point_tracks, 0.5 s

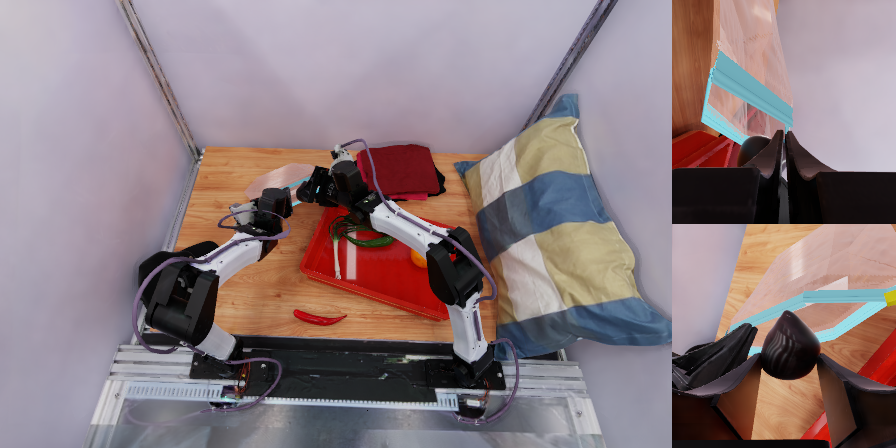R -74 -89 1015, -62 -34 71, 74 6 67, 52. L -148 -95 1017, -13 -54 84, -22 -81 -55, 2. Camera 995, 1 -53 -85
0: (336.1, 205.8, 0.930)
1: (300.3, 191.5, 0.991)
2: (320.0, 194.6, 1.039)
10: (284.8, 212.3, 0.917)
11: (283.4, 187.8, 1.011)
12: (285.7, 194.5, 1.023)

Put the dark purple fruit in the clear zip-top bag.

0: (331.1, 203.4, 0.956)
1: (302.1, 190.7, 1.031)
2: (310.8, 192.3, 1.052)
10: (284.9, 213.2, 0.918)
11: (284.5, 189.0, 1.013)
12: (286.5, 195.0, 1.024)
